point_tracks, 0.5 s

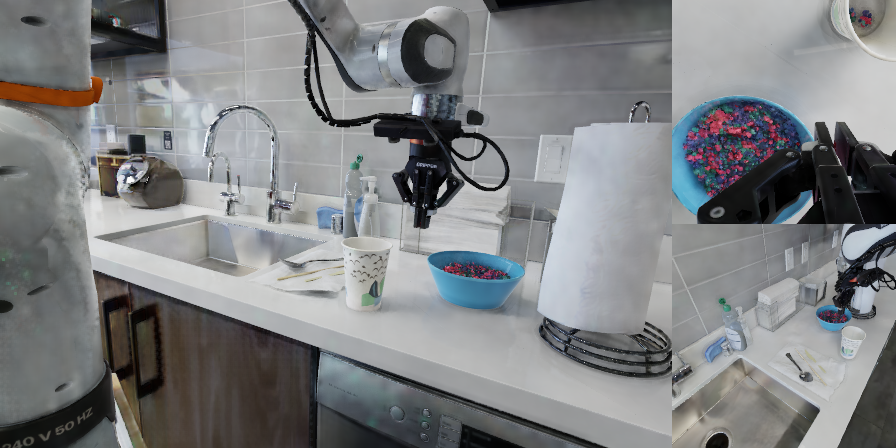R 157 -5 703, -6 98 21, -78 -18 60, 11. Camera 294, 3 -98 -22
0: (429.5, 154.7, 0.678)
1: (429.9, 222.9, 0.694)
2: (414.5, 219.9, 0.713)

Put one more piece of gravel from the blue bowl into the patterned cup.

0: (381.5, 154.5, 0.645)
1: (382.1, 225.6, 0.664)
2: (373.2, 223.5, 0.677)
